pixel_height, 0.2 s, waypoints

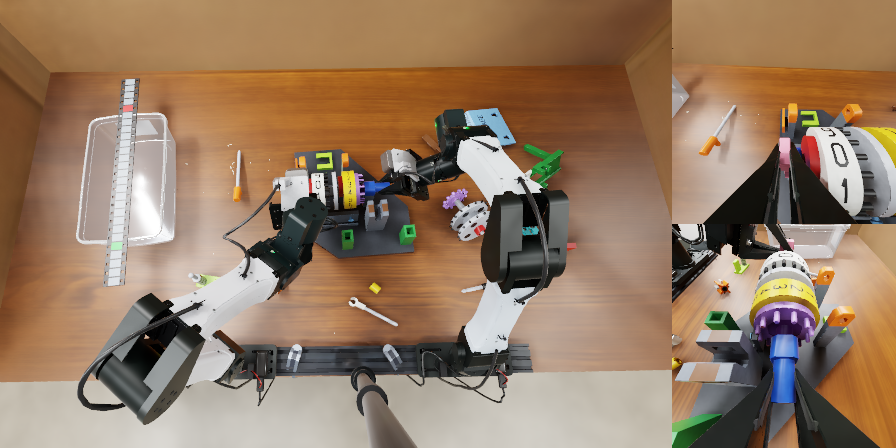R 103 793 341, -80 60 -7, -8 1 100, 20. L -88 762 324, -7 47 88, 100 0 8, 9. Camera 894, -1 95 30, 100 1 0

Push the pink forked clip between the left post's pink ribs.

R382187101501499497513 L297189132500500502513
